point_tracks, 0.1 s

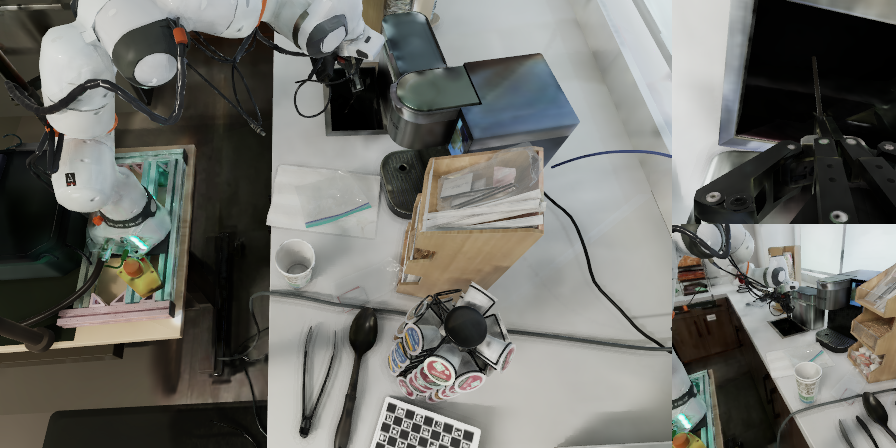R 56 -373 1210, 16 40 90, -24 -87 43, 2. Camera 1002, 0 -45 -89
0: (350.5, 58.4, 1.102)
1: (357.2, 93.4, 1.205)
2: (355.2, 87.6, 1.215)

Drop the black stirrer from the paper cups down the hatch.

0: (354.2, 59.6, 1.106)
1: (360.0, 94.2, 1.210)
2: (358.2, 88.8, 1.219)
